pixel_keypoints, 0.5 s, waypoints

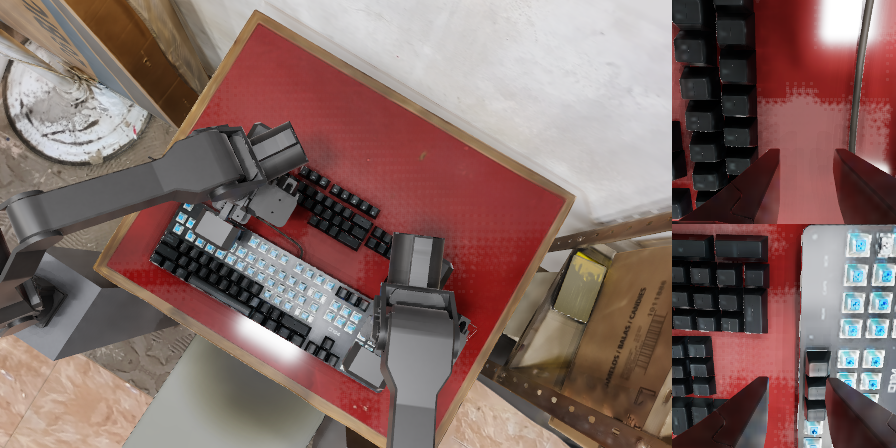R 78 121 758, 0 5 100, -51 86 -4, 23. L -135 -49 842, 2 7 100, -51 86 -5, 21. Camera 890, 0 -10 -99

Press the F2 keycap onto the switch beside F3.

R565643500562608500547646500 L425360535430406529445371530
